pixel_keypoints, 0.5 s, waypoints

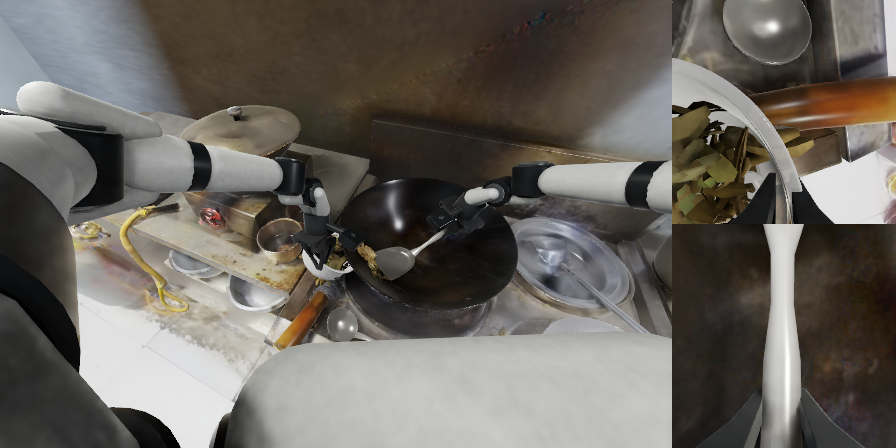R 292 25 687, -23 62 75, -47 -74 47, 15. L -38 97 598, 3 92 39, -55 34 -76, 6. Base. Camera 678, -3 -68 -73

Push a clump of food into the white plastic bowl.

R630473508603519511597511500 L481492499482565503486559494 B500500500
